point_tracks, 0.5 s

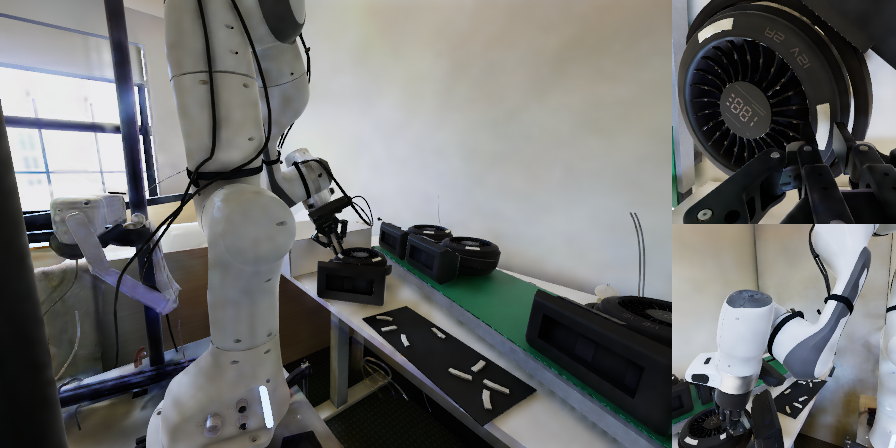R 7 87 912, 38 87 31, -85 46 -26, 20. Camera 381, 1 -98 -20
0: (324.3, 218.4, 0.875)
1: (343.2, 246.9, 0.918)
2: (333.2, 252.5, 0.907)

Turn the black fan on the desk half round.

0: (335.4, 205.5, 0.824)
1: (354.1, 235.6, 0.889)
2: (332.8, 248.3, 0.822)
